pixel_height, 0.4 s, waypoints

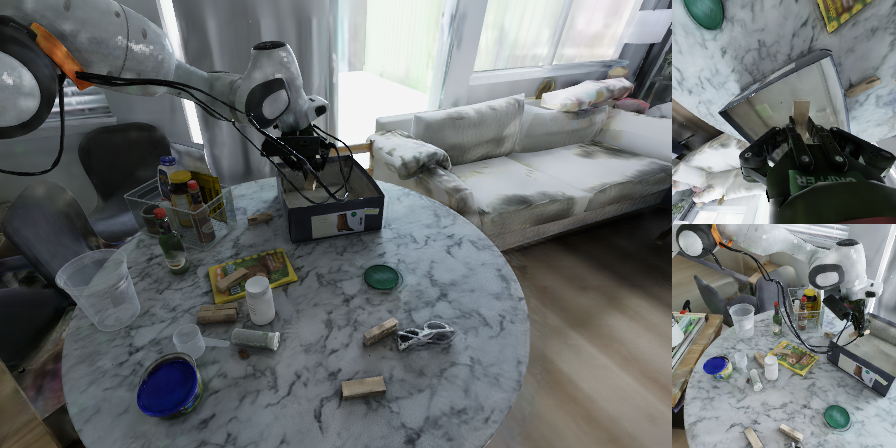R -67 397 810, 18 95 24, -96 13 24, 25. Camera 561, 0 56 83, 100 0 0

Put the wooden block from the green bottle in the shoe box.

R319178154502502502475
